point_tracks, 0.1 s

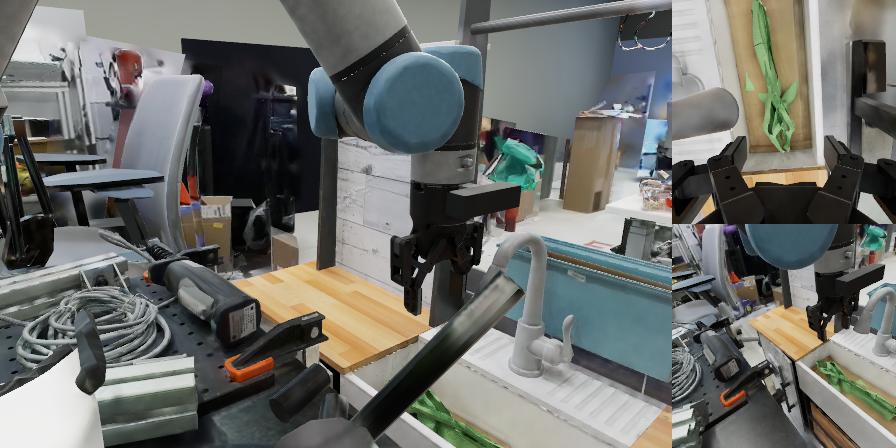R 130 95 604, 1 96 29, -84 17 -51, 68. Camera 505, 0 -96 -28
0: (440.5, 207.6, 0.569)
1: (459.7, 289.0, 0.626)
2: (410.2, 305.8, 0.581)

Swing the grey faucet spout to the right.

0: (449.5, 205.6, 0.578)
1: (470.1, 285.9, 0.638)
2: (413.3, 304.0, 0.583)
